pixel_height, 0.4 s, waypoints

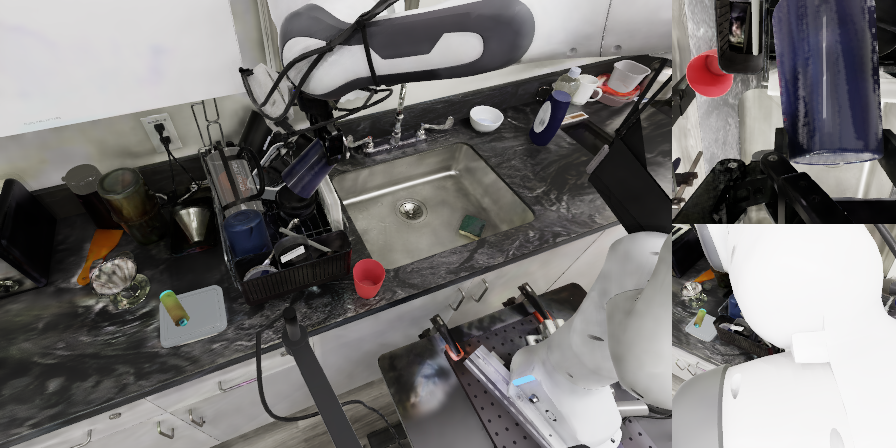R -19 452 548, 9 99 8, -38 -4 92, 62. Camera 810, 0 78 63, 100 0 0

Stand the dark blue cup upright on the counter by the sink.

R396140339485446507460
